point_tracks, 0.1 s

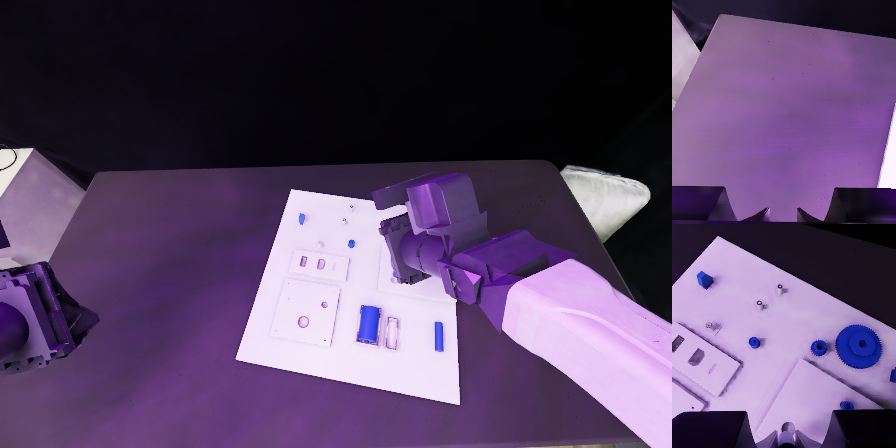R 111 72 501, -22 -5 97, 93 -32 20, 14. L -323 126 359, -15 -16 98, 97 -20 12, 24. Camera 554, 0 -52 -85
0: (437.6, 281.6, 0.384)
1: (390.3, 268.2, 0.498)
2: (407.1, 261.5, 0.505)
10: (-23.0, 394.6, 0.242)
11: (98.4, 320.0, 0.361)
12: (61.1, 328.2, 0.356)

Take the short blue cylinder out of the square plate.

0: (433.7, 283.6, 0.405)
1: (393.4, 272.8, 0.520)
2: (403.0, 269.0, 0.524)
10: (-22.8, 394.6, 0.242)
11: (98.9, 320.0, 0.362)
12: (60.9, 328.4, 0.356)
